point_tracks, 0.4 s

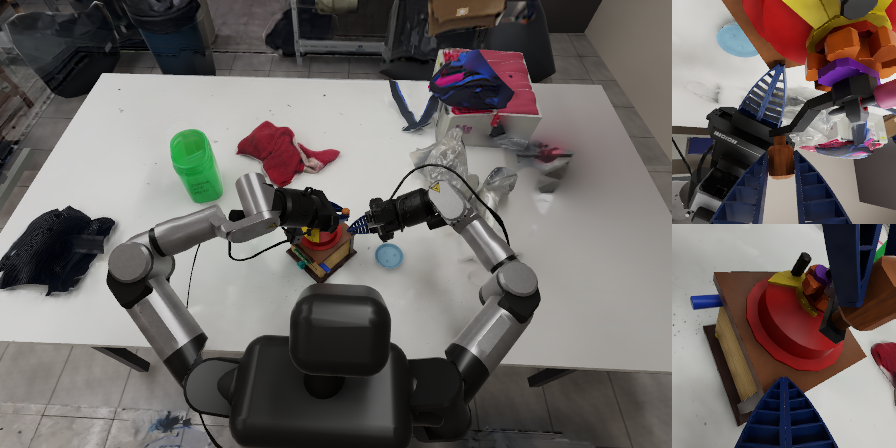R 47 16 1084, -82 30 48, -27 -95 13, 0. L 21 -30 994, 66 4 75, -50 -72 48, 21. Camera 1051, 0 -55 -83
0: (389.4, 216.9, 1.026)
1: (353.2, 232.9, 1.083)
2: (351.3, 226.2, 1.085)
10: (311.6, 209.7, 0.904)
11: (339.9, 207.3, 1.004)
12: (347.8, 218.1, 0.984)

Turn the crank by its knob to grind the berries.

0: (389.7, 217.6, 1.028)
1: (353.7, 233.9, 1.085)
2: (351.8, 227.3, 1.088)
10: (309.8, 214.8, 0.896)
11: (340.6, 214.6, 0.990)
12: (344.5, 220.0, 0.981)
